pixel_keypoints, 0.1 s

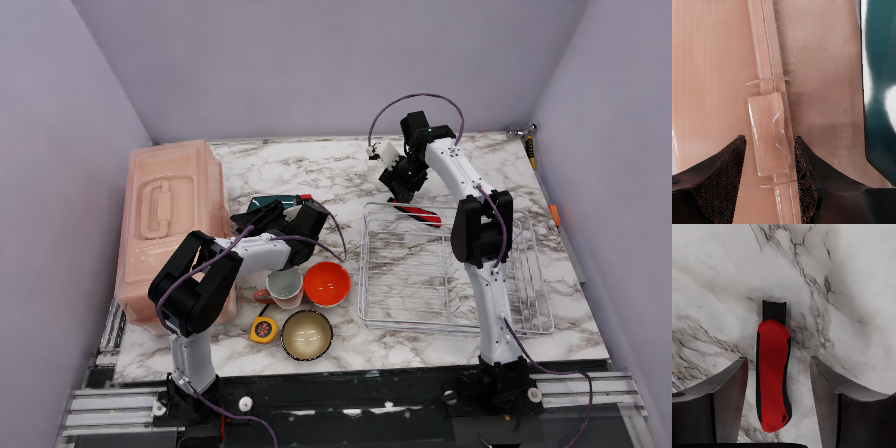R 182 -79 1094, -31 35 89, 50 -73 46, 50. L -227 -4 966, -71 -45 54, 16 65 74, 40. Camera 924, -1 -55 -84

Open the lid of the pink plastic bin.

R588428504560474501573445505 L437533500410512503401484497
